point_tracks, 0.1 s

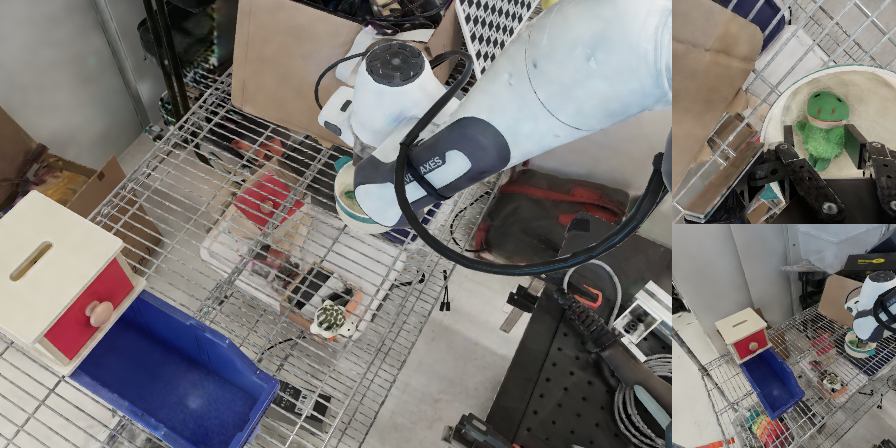R 56 -63 1010, -4 36 93, 22 91 -34, 49. Camera 847, 0 -54 -84
0: (376.0, 153.5, 0.898)
1: (364.1, 169.0, 1.022)
2: (373.7, 205.1, 0.998)

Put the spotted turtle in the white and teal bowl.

0: (380.6, 133.6, 0.832)
1: (367.8, 153.7, 0.956)
2: (377.7, 192.0, 0.931)
